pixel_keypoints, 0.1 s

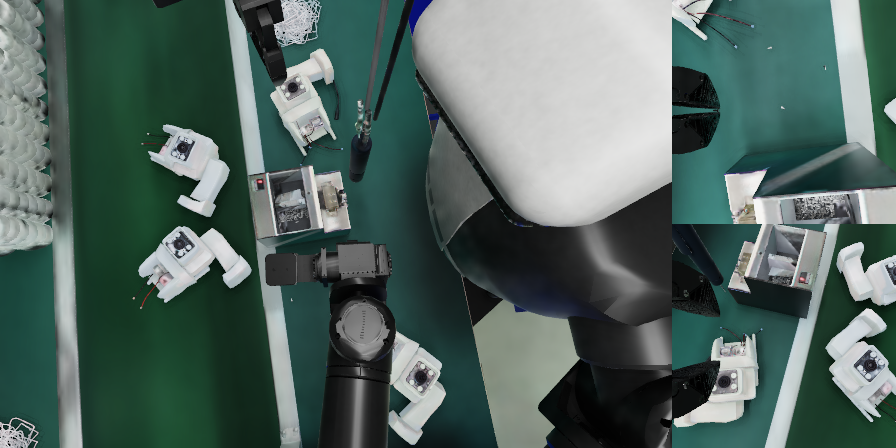R -109 -261 683, 4 40 92, -40 -83 38, 45. L 29 84 772, 0 11 99, -3 -99 11, 2. Camera 894, 0 -17 -99

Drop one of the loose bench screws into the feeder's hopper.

R422181500445295499431252501 L499542442498536451499549452
